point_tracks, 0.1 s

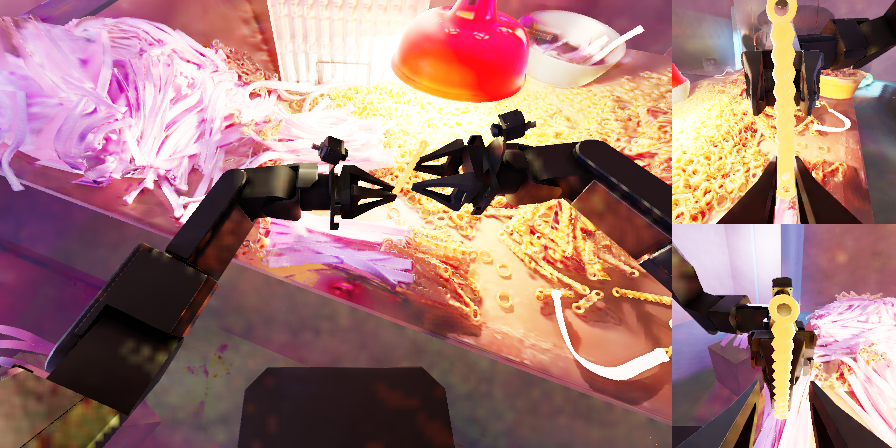R 119 -70 432, -100 1 1, 0 -86 50, 37. L 81 -48 465, 100 1 3, 1 86 -50, 13. Base. Camera 577, 0 -50 -86
0: (501.5, 174.9, 0.432)
1: (421.2, 191.7, 0.418)
2: (415.6, 160.7, 0.447)
10: (310.7, 192.2, 0.461)
11: (389.0, 202.0, 0.456)
12: (387.0, 184.8, 0.473)
base: (0.000, 0.000, 0.000)

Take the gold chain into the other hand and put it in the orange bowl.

0: (497.3, 174.7, 0.431)
1: (416.8, 191.7, 0.417)
2: (411.4, 160.4, 0.446)
10: (310.7, 192.4, 0.461)
11: (388.6, 198.7, 0.460)
12: (387.4, 188.3, 0.470)
